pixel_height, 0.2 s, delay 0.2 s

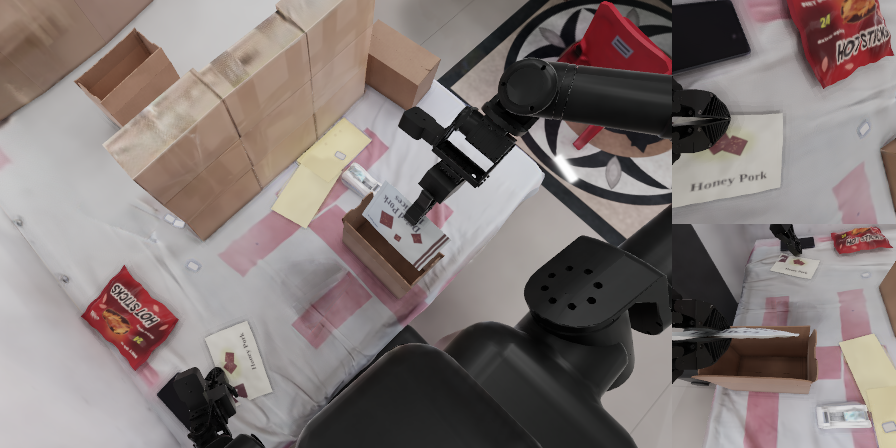R 153 799 246, -34 88 -33, 64 47 61, 4. L -285 1069 -65, -21 85 49, 92 0 39, 0. Camera 1101, 0 96 28, 100 0 0

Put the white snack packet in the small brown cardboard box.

R404230246506500493496 L217375032
